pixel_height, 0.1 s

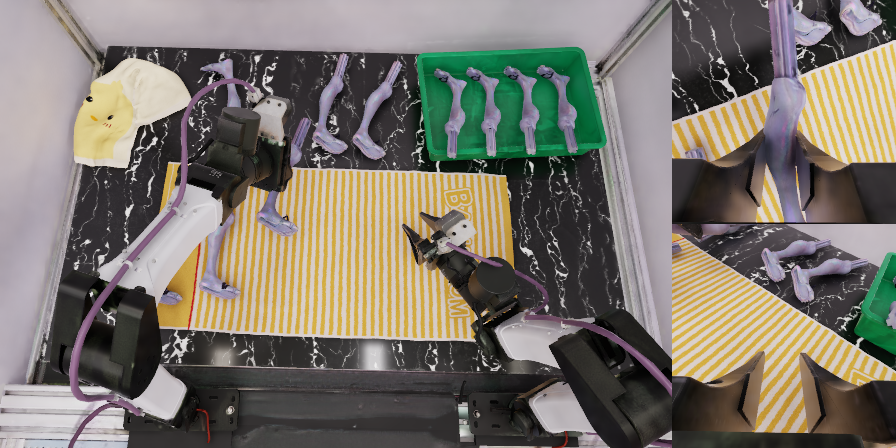R 154 818 266, -56 12 82, 82 -11 57, 36. L -96 811 369, 38 72 58, 91 -18 -37, 27. Camera 911, 1 95 31, 100 -1 0

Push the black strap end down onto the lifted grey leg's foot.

R394219115512481500487 L285177114503507497473
